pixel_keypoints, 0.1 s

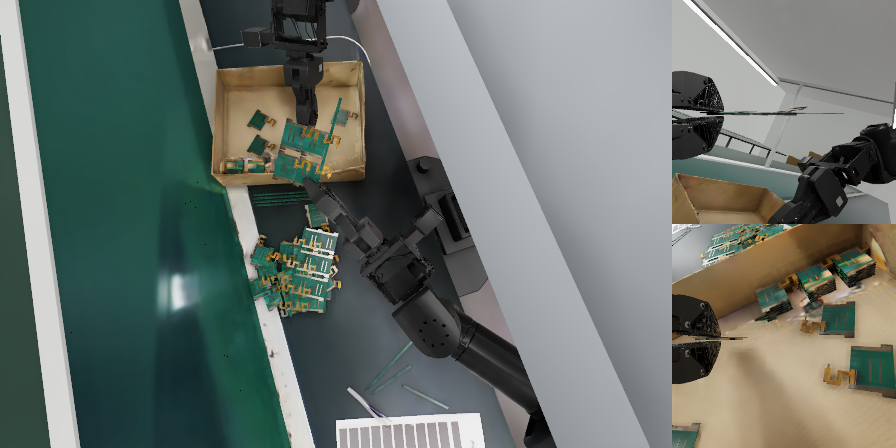R -65 -217 756, 1 73 68, 36 -64 68, 3. L -47 -73 564, -69 -72 -7, 13 -21 97, 3. Camera 766, 0 -20 -98

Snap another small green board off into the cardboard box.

R470291511473370513475365506 L520511500475438496472440505
